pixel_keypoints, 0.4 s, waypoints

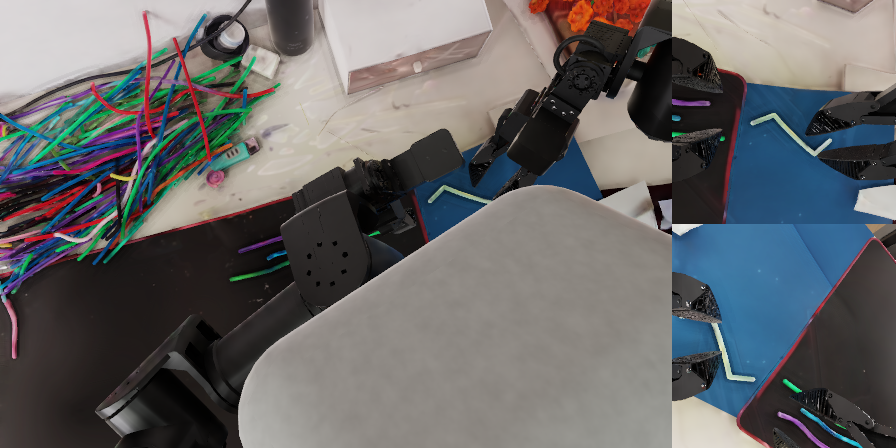R 222 -52 837, -25 51 82, -82 -56 10, 29. L 95 -37 836, 38 -4 92, 40 91 -13, 37. Camera 868, 0 -16 -99

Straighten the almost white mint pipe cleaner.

R718357525689454518658428517 L574455525611479515592425517
